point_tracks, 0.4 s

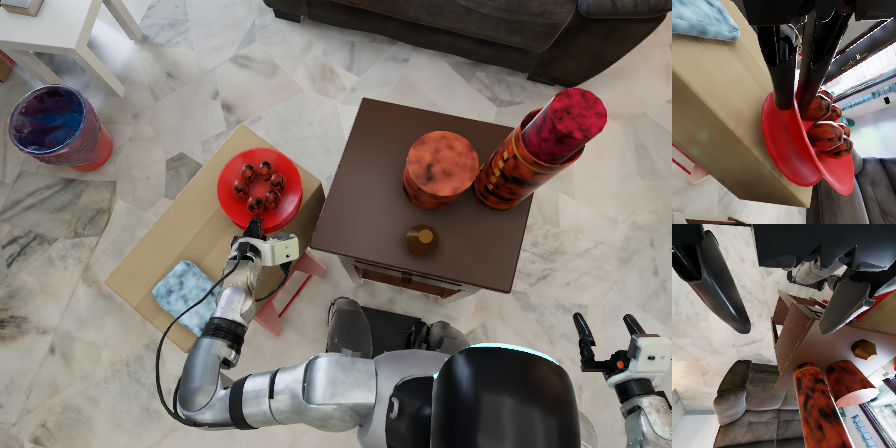R 443 160 707, 0 -75 66, -100 0 0, 78. L -156 3 843, -1 -51 86, -1 -86 -51, 7. Camera 1609, -1 -26 -96
0: (635.9, 394.1, 0.629)
1: (632.2, 320.8, 0.707)
2: (573.4, 320.5, 0.707)
10: (246.6, 260.8, 0.739)
11: (256.5, 219.7, 0.836)
12: (257.9, 231.3, 0.849)

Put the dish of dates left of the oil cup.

0: (636.1, 394.0, 0.628)
1: (632.3, 320.6, 0.707)
2: (573.3, 320.4, 0.707)
10: (246.5, 260.0, 0.737)
11: (256.3, 220.0, 0.835)
12: (257.4, 228.7, 0.845)
